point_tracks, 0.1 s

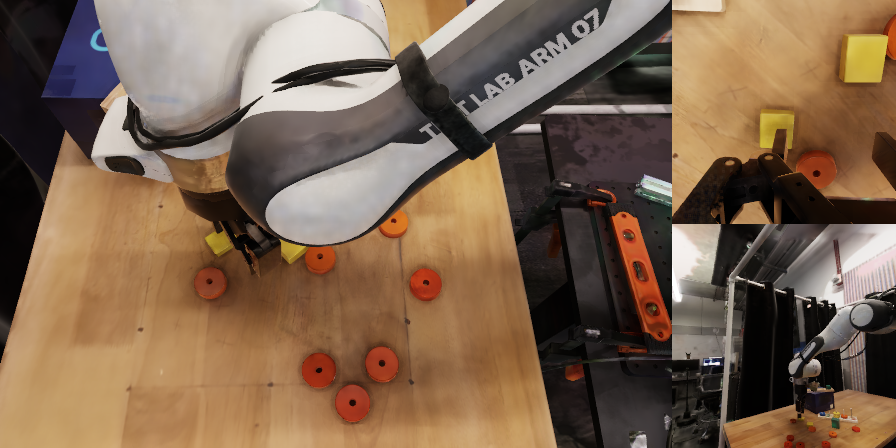R -107 23 556, -2 49 87, 65 67 -36, 60. Camera 552, 0 -45 -89
0: (221.2, 185.5, 0.451)
1: (220.6, 220.9, 0.570)
2: (261.7, 269.8, 0.542)

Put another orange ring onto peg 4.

0: (176.9, 219.1, 0.440)
1: (189.3, 243.7, 0.561)
2: (228.5, 295.8, 0.533)
